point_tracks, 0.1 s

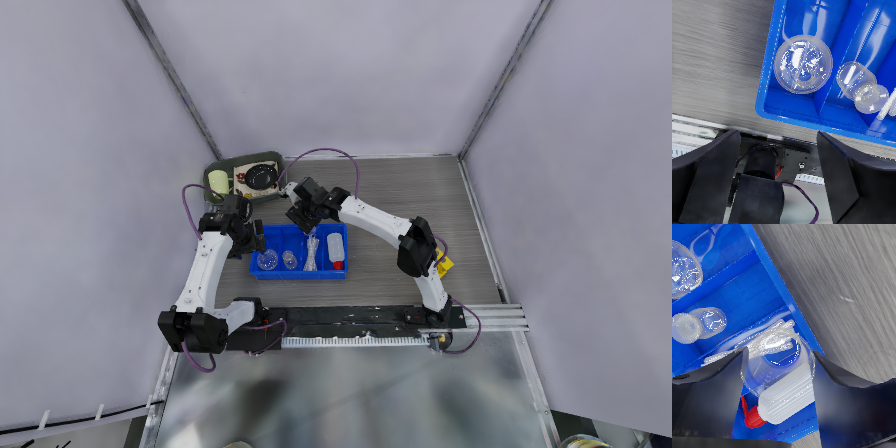R -106 -8 928, -52 11 85, 52 -75 41, 55. L -282 93 866, -8 24 97, 97 -21 13, 67. Camera 966, -3 -50 -87
0: (322.1, 217.1, 0.826)
1: (299.9, 229.7, 0.913)
2: (312.0, 213.9, 0.944)
10: (240.5, 246.5, 0.750)
11: (263.7, 249.4, 0.872)
12: (237.1, 255.3, 0.861)

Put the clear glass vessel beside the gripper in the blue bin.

0: (314.2, 218.6, 0.824)
1: (294.1, 228.1, 0.912)
2: (298.6, 220.5, 0.927)
10: (232.1, 248.8, 0.740)
11: (258.1, 251.9, 0.860)
12: (231.2, 257.5, 0.852)
